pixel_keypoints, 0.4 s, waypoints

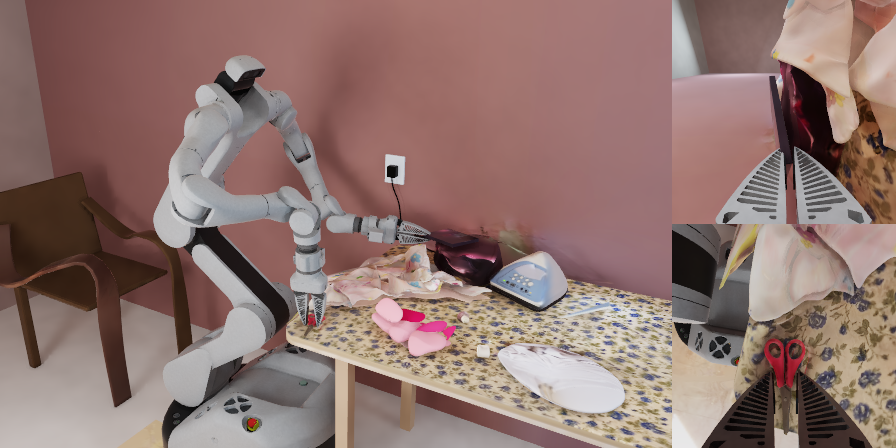R -70 283 1765, 3 90 43, 96 9 -26, 30. L 328 44 2171, 96 16 -21, -8 93 36, 10. Base. Camera 887, 0 -94 -34

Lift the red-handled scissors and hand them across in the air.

R473587500468638499481640500 L558508499590520498591513500 B500500501
